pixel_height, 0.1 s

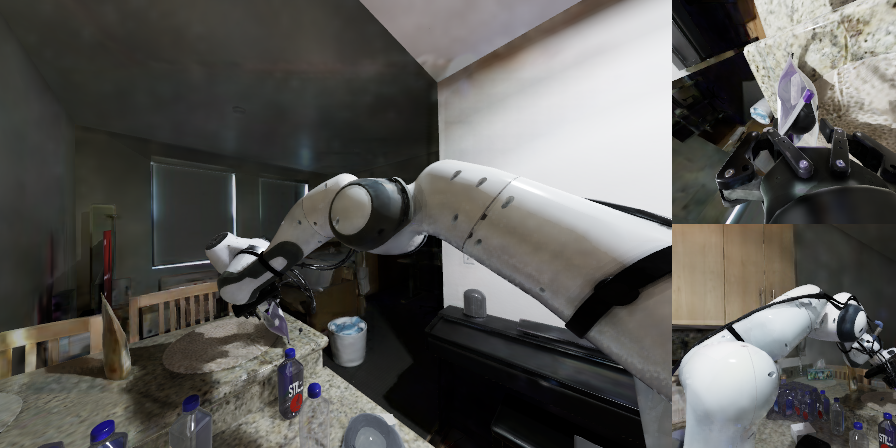R -249 303 767, 22 79 58, -83 47 -32, 68. Camera 535, 0 -1 100, 100 2 0

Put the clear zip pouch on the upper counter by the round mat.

R268312231500499499460
